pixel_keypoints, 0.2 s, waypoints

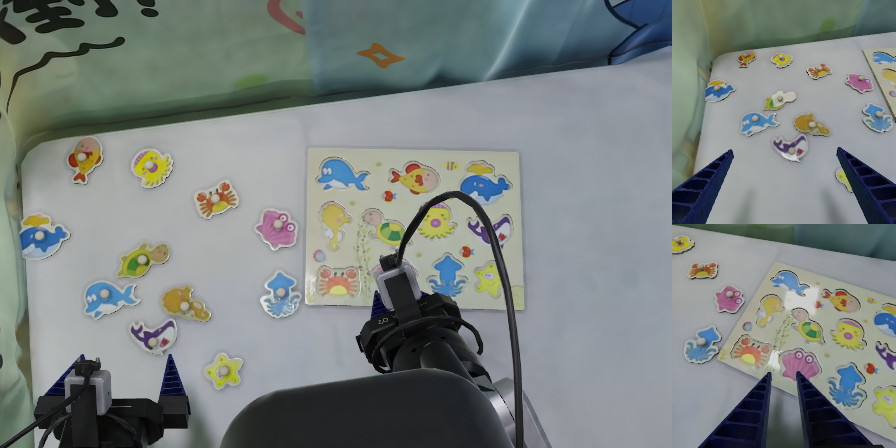R 67 86 1068, -27 -46 85, 92 -38 9, 27. L -252 165 1008, -1 -66 75, 100 0 2, 103. Camera 1134, 0 -25 -97

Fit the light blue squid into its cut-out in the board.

R558673507512606507541587507
